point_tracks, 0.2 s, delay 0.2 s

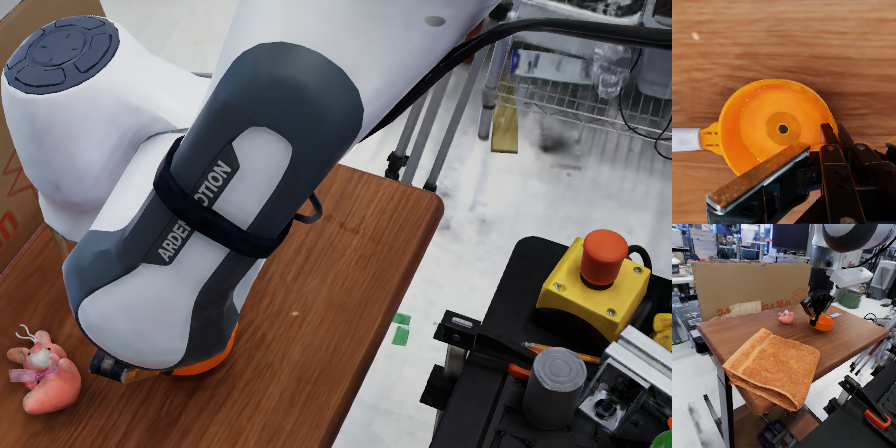R -144 112 862, 3 61 79, -37 74 -56, 5. Camera 755, 0 -66 -75
0: (135.5, 276.5, 0.767)
1: (168.9, 346.9, 0.869)
2: (155.3, 371.1, 0.855)

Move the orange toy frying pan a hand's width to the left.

0: (133.3, 275.7, 0.768)
1: (164.9, 348.9, 0.869)
2: (153.7, 368.5, 0.858)
